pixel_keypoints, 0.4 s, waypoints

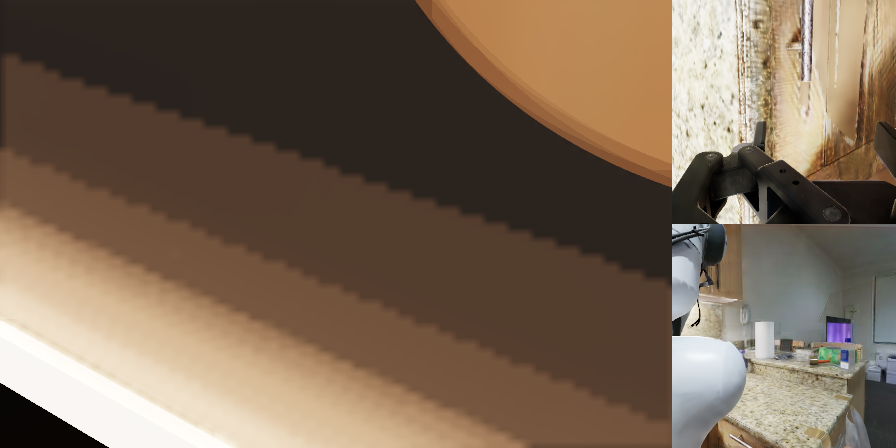R 27 204 960, -53 24 81, 61 78 16, 79. Camera 741, 0 -78 -63

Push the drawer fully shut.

R580724499498691498546780499
